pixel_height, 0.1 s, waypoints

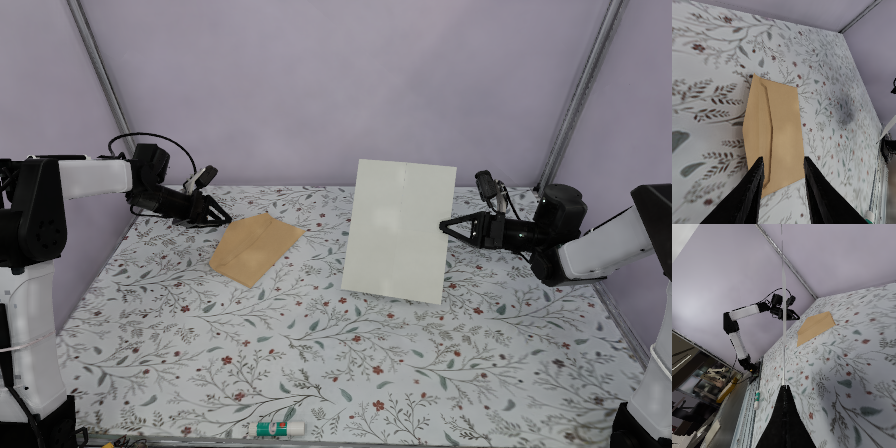R 201 466 540, -97 1 23, 17 71 69, 0. L -269 548 665, 72 64 27, 68 -56 -48, 38. Camera 646, -1 65 76, 100 2 0

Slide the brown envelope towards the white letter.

R447221185504503500499 L216221095499498498499
